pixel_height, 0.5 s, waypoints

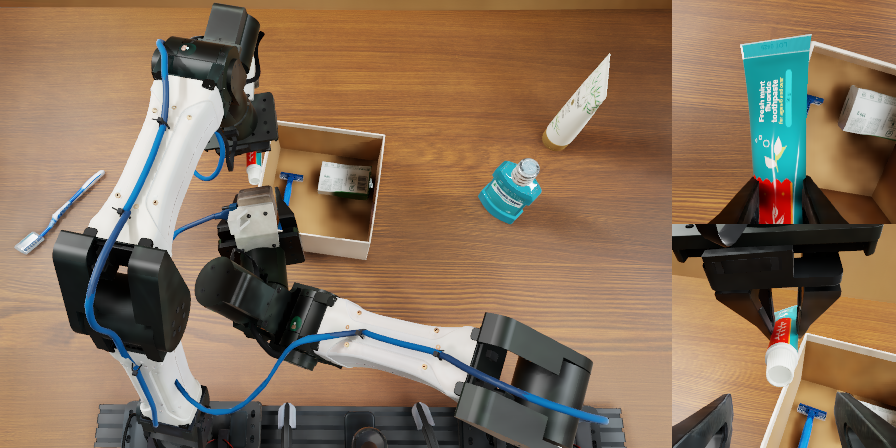R -106 731 267, -13 29 95, 99 -6 15, 51. L -122 756 365, 8 99 14, 99 -10 12, 21. Camera 927, 0 95 30, 100 0 0

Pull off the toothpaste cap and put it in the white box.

R256180187499502499499 L253144171500500500489
